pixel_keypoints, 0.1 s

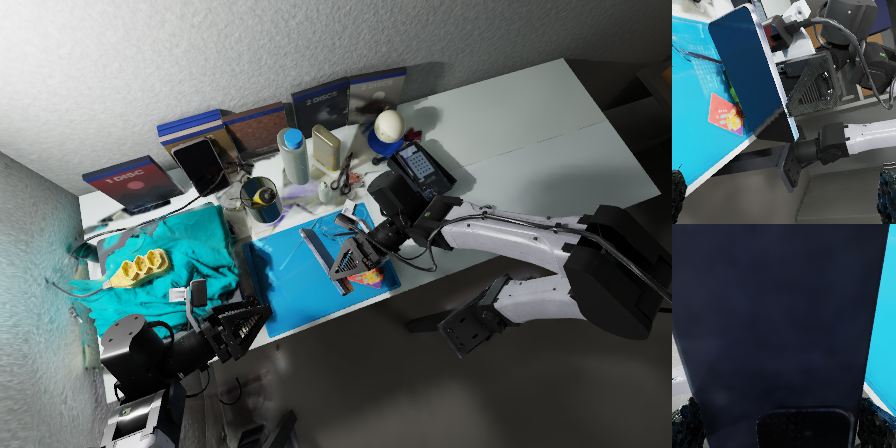R 10 96 658, -76 61 21, 31 6 95, 74. L -134 145 568, 78 -46 42, 42 -10 -90, 94. Camera 768, 1 -33 -94

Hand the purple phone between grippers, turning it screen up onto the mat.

R548517457493576444495571397 L362674512432619473424601494
